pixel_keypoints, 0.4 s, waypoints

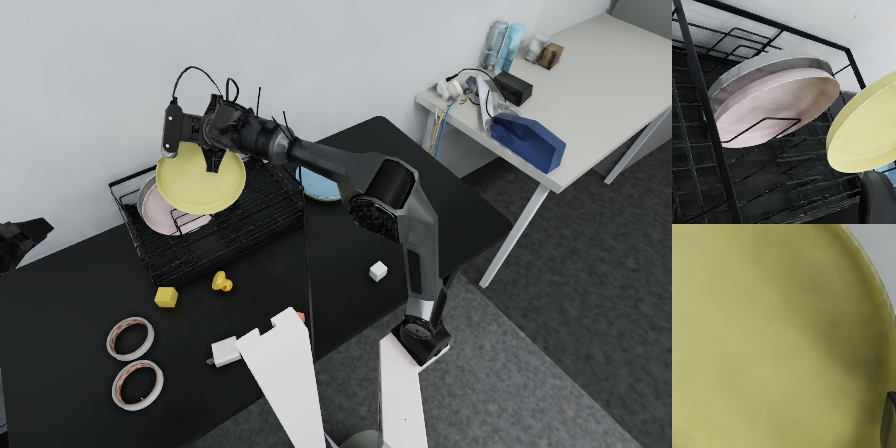R -259 -176 760, -45 -12 89, 11 -99 -8, 1. L -476 11 597, 24 -46 86, 72 -51 -47, 23. Camera 802, 0 -61 -79

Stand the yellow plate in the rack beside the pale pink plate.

R352383486341382479339370474 L131575500209499498198522502
